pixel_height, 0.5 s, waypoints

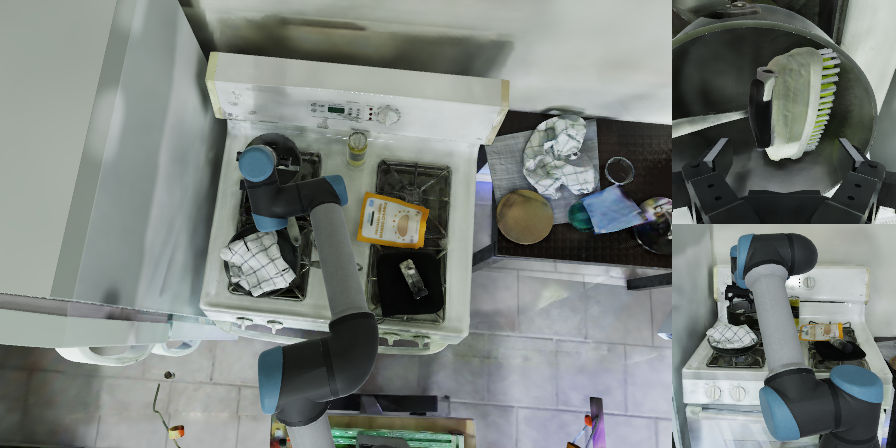R -189 1308 468, -6 93 37, -99 -10 10, 76. Camera 1597, 0 98 21, 100 0 0

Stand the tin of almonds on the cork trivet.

R276161362488459490471
